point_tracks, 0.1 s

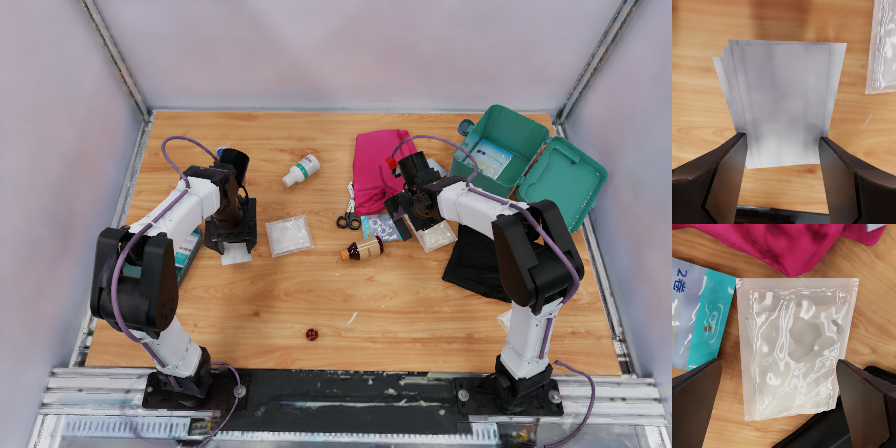R 205 -3 1095, 2 6 100, 88 -48 1, 86. L -219 49 1018, -5 34 94, 100 -5 7, 54. Camera 979, -1 -50 -87
0: (432.9, 219.4, 0.975)
1: (403.5, 233.4, 1.094)
2: (443.0, 212.1, 1.095)
10: (226.2, 228.1, 0.906)
11: (252.8, 245.4, 1.021)
12: (218.6, 247.3, 1.016)

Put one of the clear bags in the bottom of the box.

0: (436.5, 220.5, 0.976)
1: (408.7, 234.7, 1.097)
2: (449.0, 213.8, 1.094)
10: (204.3, 232.1, 0.892)
11: (227.1, 248.0, 1.006)
12: (211.4, 247.7, 1.006)
